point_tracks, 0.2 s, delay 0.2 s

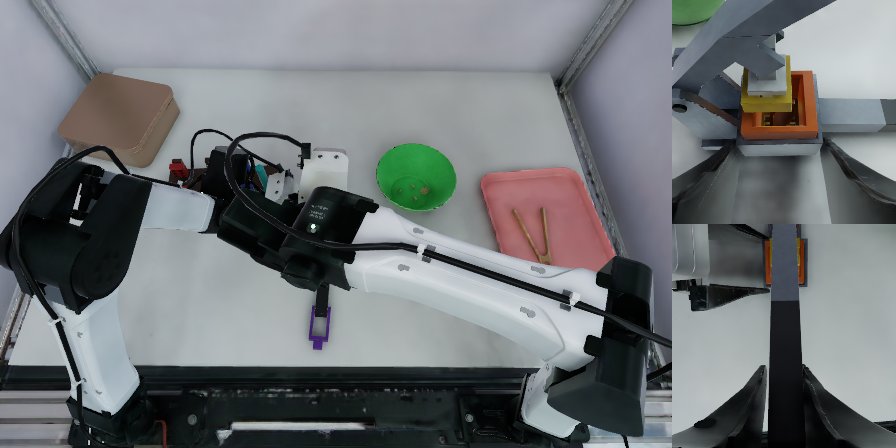R -23 27 590, 5 -24 97, 100 7 -4, 20. L -46 3 759, 96 18 19, -8 89 -45, 58. Camera 715, 2 -44 -90
0: (311.6, 270.8, 0.474)
1: (307.6, 241.3, 0.591)
2: (334.0, 243.1, 0.589)
10: (250.0, 214.2, 0.735)
11: (310.2, 244.0, 0.741)
12: (314.3, 208.0, 0.776)

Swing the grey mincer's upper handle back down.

0: (313.7, 301.5, 0.498)
1: (309.8, 275.9, 0.617)
2: (330.8, 277.6, 0.617)
10: (250.0, 214.2, 0.735)
11: (310.6, 240.6, 0.744)
12: (314.0, 211.1, 0.773)
